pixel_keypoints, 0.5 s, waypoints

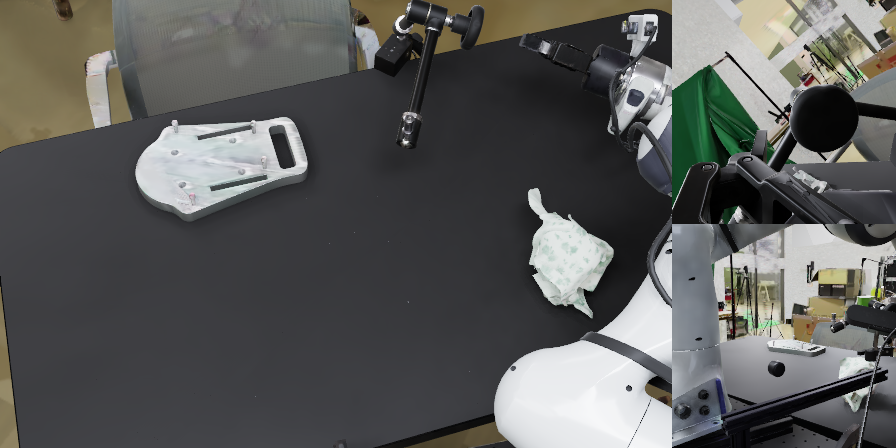R 290 -289 1468, -92 -38 5, 13 -20 97, 89. Camera 1251, 0 -57 -82

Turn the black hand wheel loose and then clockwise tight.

R754271499683227500681228500
